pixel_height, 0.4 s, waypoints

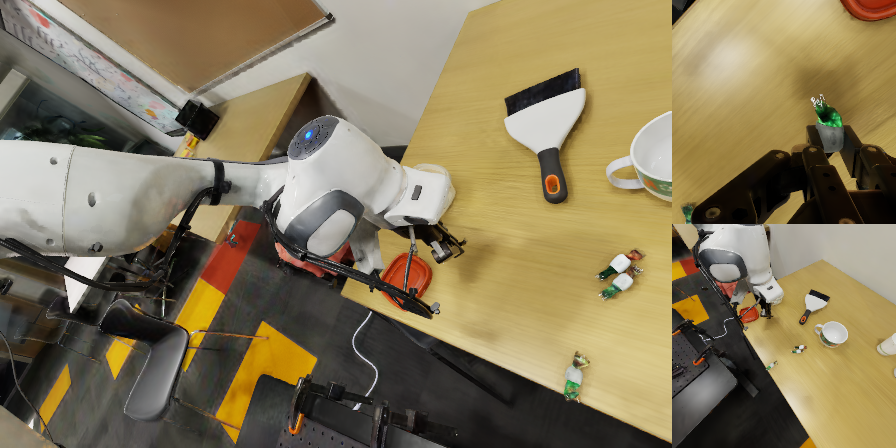R -210 532 353, 1 100 4, -23 -3 97, 20. Camera 631, -54 59 60, 74 67 0

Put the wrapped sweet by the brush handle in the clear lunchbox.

R415183119496452500480
